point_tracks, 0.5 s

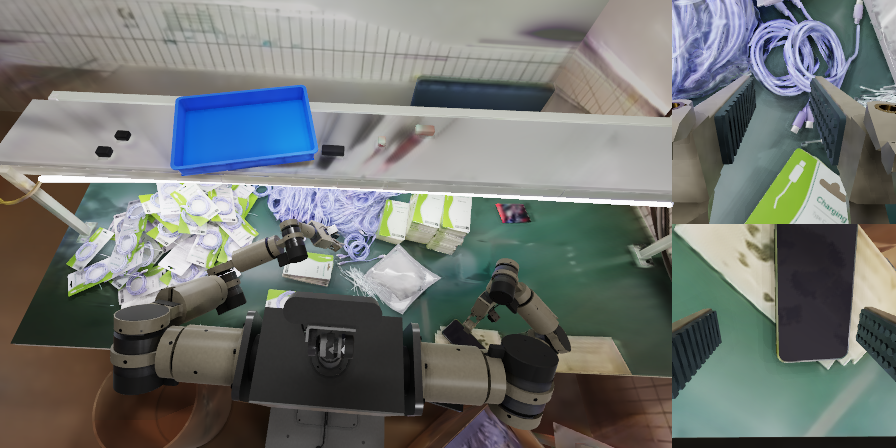R 467 339 1158, -1 70 71, -76 46 -46, 76. L 10 63 1282, 48 19 86, 47 77 -43, 33. Camera 1242, 2 -50 -87
0: (485.0, 305.1, 1.072)
1: (481.7, 316.0, 1.180)
2: (465.4, 332.6, 1.135)
10: (322.3, 235.8, 1.179)
11: (342.0, 246.5, 1.271)
12: (335.2, 235.3, 1.293)

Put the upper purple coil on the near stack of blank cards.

0: (484.9, 305.1, 1.073)
1: (481.6, 316.0, 1.180)
2: (465.4, 332.6, 1.136)
10: (334.1, 237.1, 1.218)
11: (353.1, 247.0, 1.308)
12: (347.1, 236.5, 1.329)
